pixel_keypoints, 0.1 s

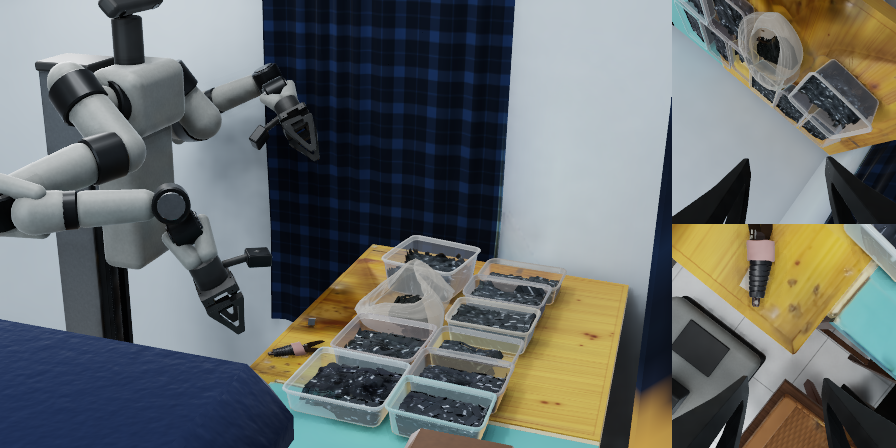R -177 172 1679, 39 82 42, 28 33 -90, 46. L -50 -159 2059, 46 81 -36, 12 35 93, 46. Camera 833, 0 -94 -34

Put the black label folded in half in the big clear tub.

R371564500398632501404658498 L455357506473434503473408502
